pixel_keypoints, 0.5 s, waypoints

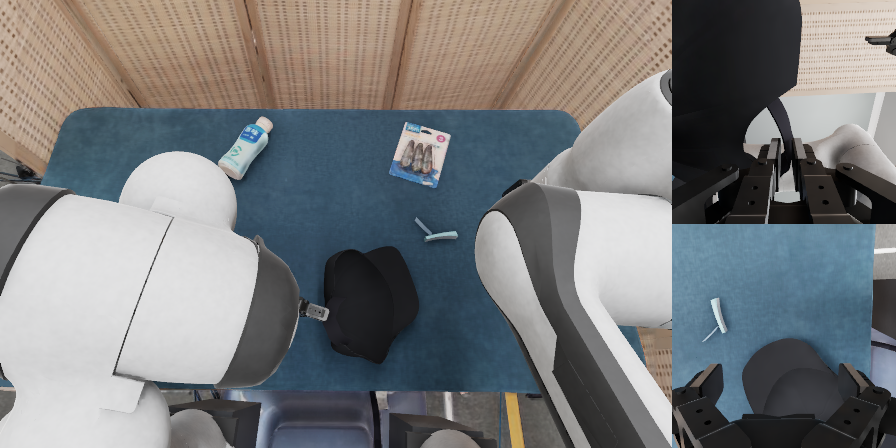R 242 41 546, -1 37 93, -8 93 -37, 83. L -33 159 674, 95 28 -15, -4 -36 -93, 10. Camera 843, 1 -38 -92

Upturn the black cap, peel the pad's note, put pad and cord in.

R681480684647487641650561658 L413606533472633536473639551
